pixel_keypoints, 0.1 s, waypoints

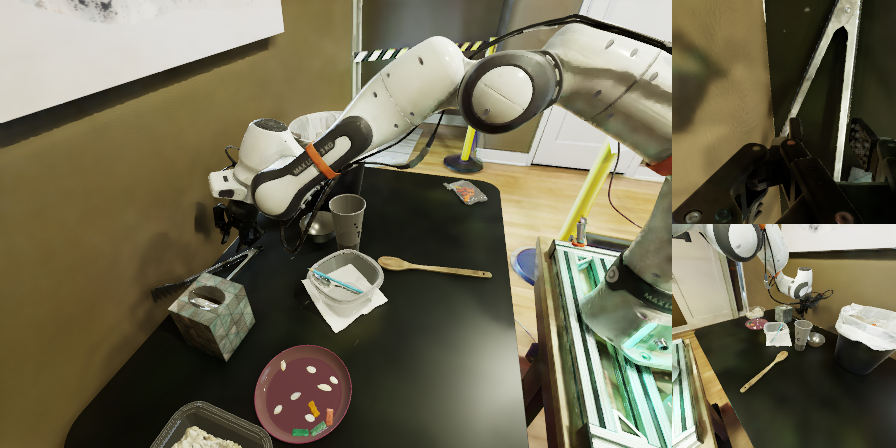R -267 51 838, -40 72 56, 85 52 -6, 41. Camera 650, -4 -80 -60

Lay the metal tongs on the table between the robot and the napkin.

R407490501384530501407551501
